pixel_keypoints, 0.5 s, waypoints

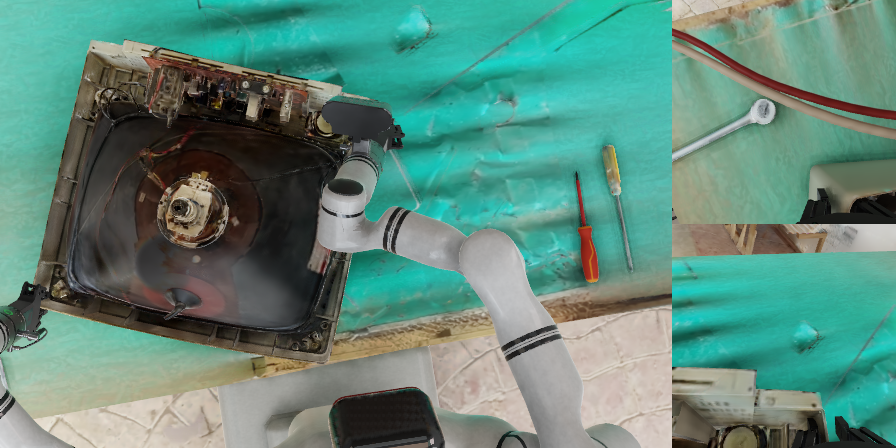R 75 -164 1367, 20 -45 87, 98 17 -14, 23. L -470 126 1323, 0 -13 99, 20 -97 -12, 20. Camera 1449, 8 -8 -99

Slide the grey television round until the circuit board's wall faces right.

R547395499553354499575360498 L182617493212566491208597494
